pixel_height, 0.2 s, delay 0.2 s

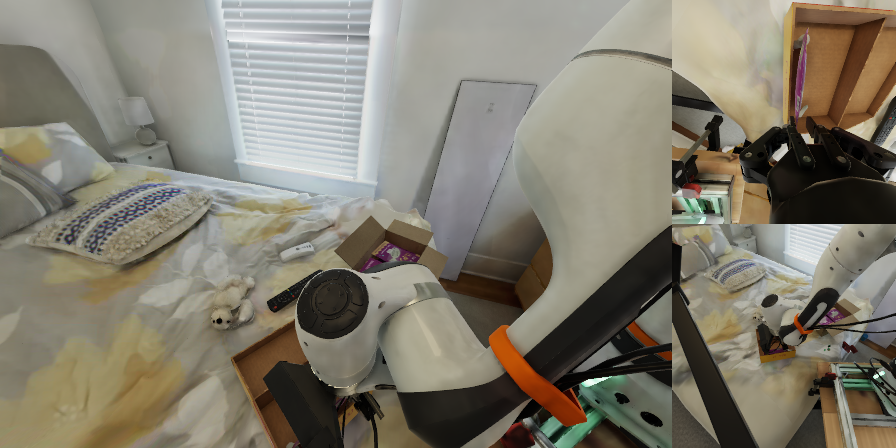R 41 525 212, 11 98 18, -64 -7 77, 27. Camera 624, 2 56 83, 100 -4 0

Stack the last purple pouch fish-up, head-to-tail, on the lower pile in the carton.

R339389085500498500492
